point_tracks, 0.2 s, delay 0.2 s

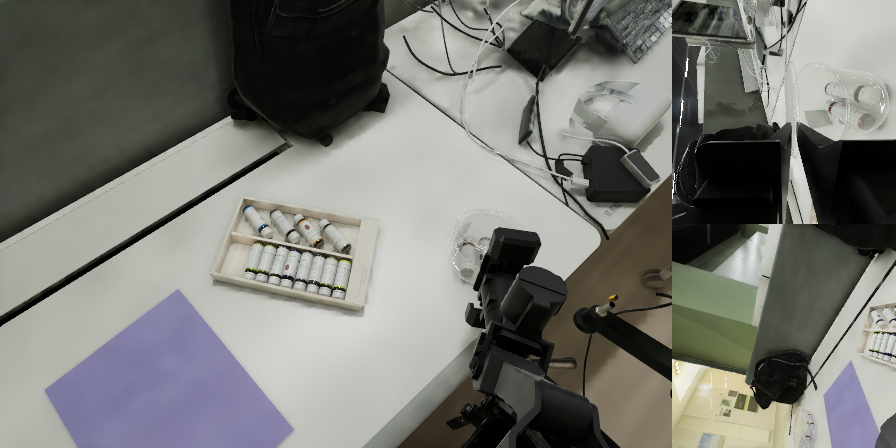R 256 45 728, 16 -60 79, -6 79 61, 3. Camera 772, 0 -52 -85
0: (503.3, 306.1, 0.633)
1: (495.2, 246.0, 0.721)
2: (491.3, 256.8, 0.735)

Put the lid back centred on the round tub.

0: (502.8, 308.9, 0.641)
1: (495.5, 247.5, 0.727)
2: (489.5, 264.4, 0.748)
